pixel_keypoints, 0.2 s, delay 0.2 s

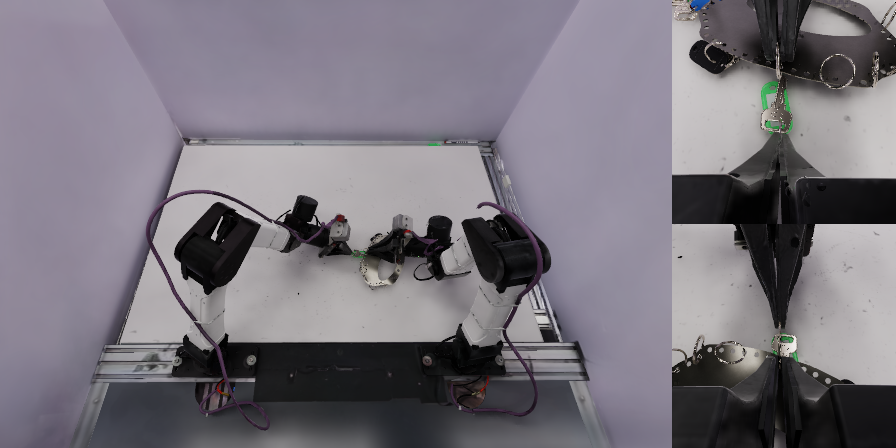R 104 75 893, -98 -6 18, 15 -84 53, 2. L 37 80 918, 92 28 27, -12 86 -49, 2. Camera 854, 0 -52 -86

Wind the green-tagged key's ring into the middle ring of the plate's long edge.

R579543500536542502537536497 L479516493519534487520527481
